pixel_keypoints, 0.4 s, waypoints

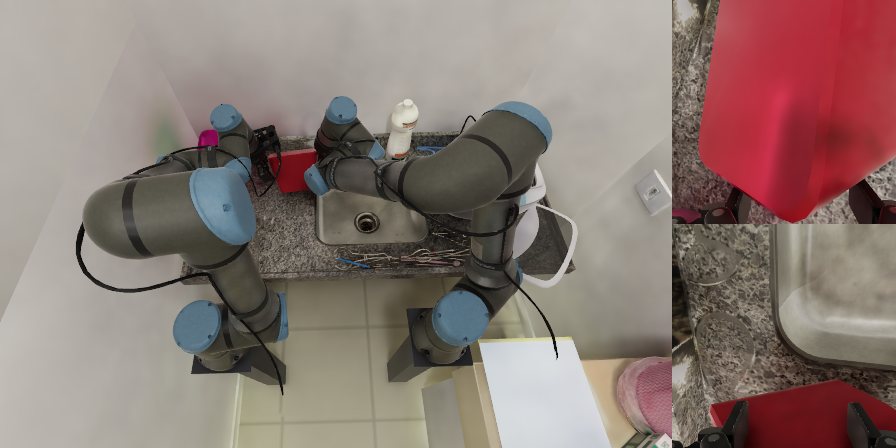R -56 -208 1162, -22 29 93, 2 96 -29, 69. L -225 -182 1148, 19 28 94, 31 89 -33, 68. Camera 1017, -2 -49 -87

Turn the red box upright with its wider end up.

R489400502482388492481423519 L419405506437433524430391497
